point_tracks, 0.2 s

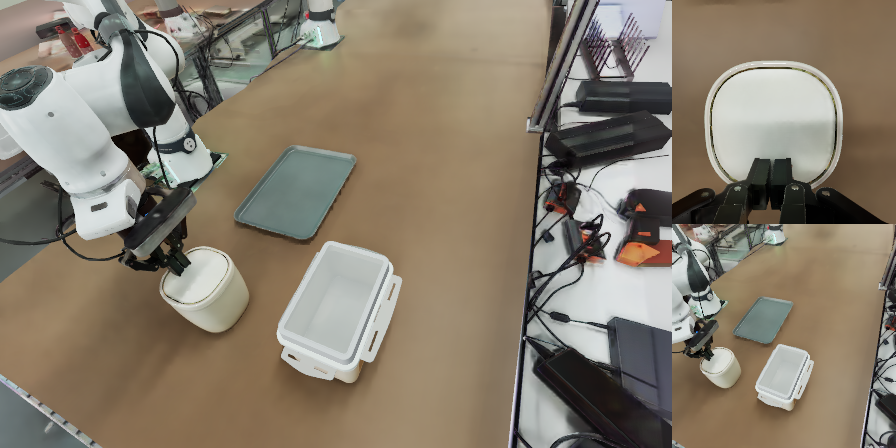R -305 78 632, 12 64 76, -41 73 -55, 0. Camera 645, -11 -64 -76
0: (143.6, 224.6, 0.541)
1: (182.1, 260.1, 0.637)
2: (175.1, 268.4, 0.626)

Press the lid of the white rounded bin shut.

0: (143.5, 224.6, 0.540)
1: (182.0, 260.2, 0.637)
2: (175.0, 268.4, 0.626)
